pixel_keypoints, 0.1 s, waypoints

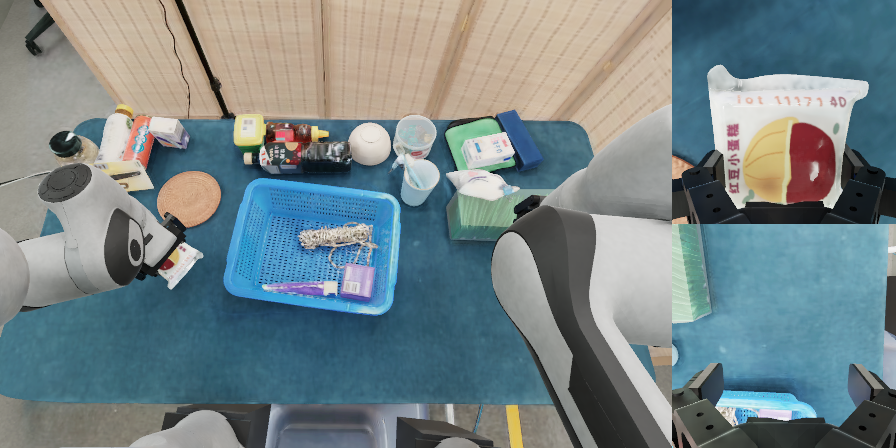R 265 60 555, 0 38 93, -9 92 -38, 85. L -361 70 803, 1 39 92, -53 78 -32, 69. Camera 849, 0 -38 -93

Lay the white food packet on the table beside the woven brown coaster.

L307520514318576512348523513
